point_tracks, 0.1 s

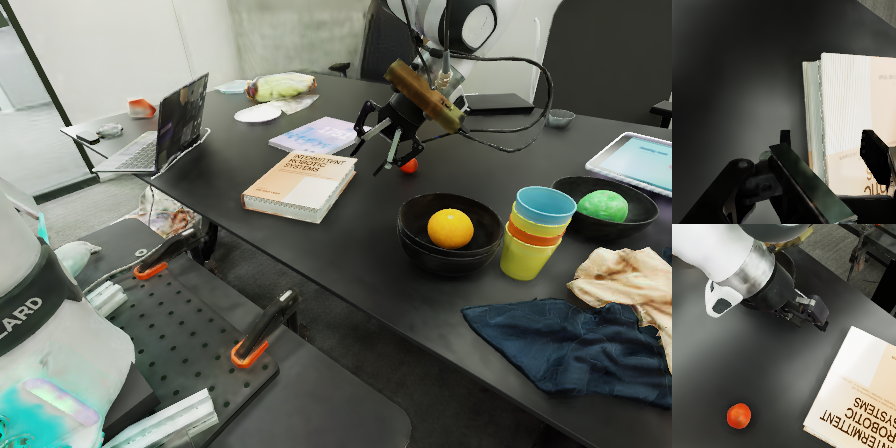R 60 -123 657, -57 68 46, -77 -64 -1, 56. Camera 405, -2 -81 -59
0: (406.7, 111.3, 0.601)
1: (380.8, 174.2, 0.657)
2: (351.5, 149.8, 0.657)

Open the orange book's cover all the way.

0: (405.4, 119.9, 0.646)
1: (367.4, 170.9, 0.700)
2: (345.4, 141.9, 0.682)
